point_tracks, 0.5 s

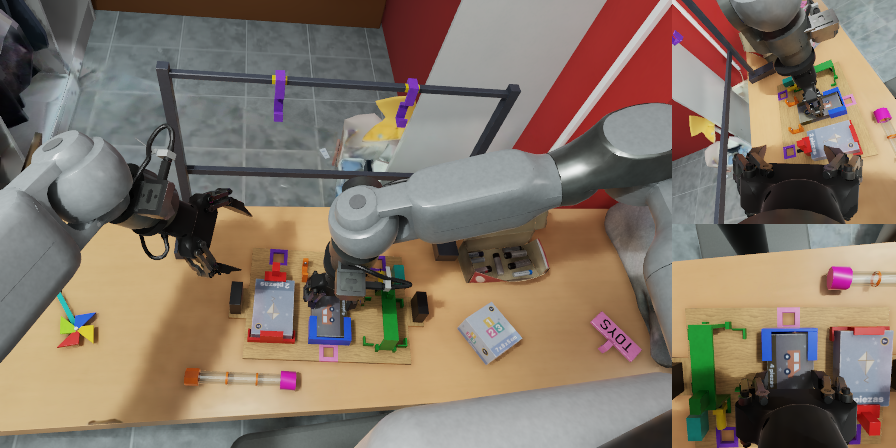R -12 156 924, -14 53 84, -99 -7 -13, 63. L -146 28 782, 49 26 83, -17 97 -20, 87. Camera 873, 14 -55 -83
0: (339.5, 279.8, 0.823)
1: (351.6, 308.5, 0.929)
2: (307.7, 306.6, 0.918)
10: (186.9, 222.1, 0.682)
11: (236.3, 275.6, 0.771)
12: (250.1, 209.3, 0.793)

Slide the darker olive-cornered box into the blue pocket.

0: (339.7, 281.9, 0.821)
1: (350.5, 310.2, 0.927)
2: (309.1, 308.4, 0.917)
10: (186.8, 222.0, 0.682)
11: (236.1, 276.0, 0.771)
12: (250.2, 208.8, 0.793)
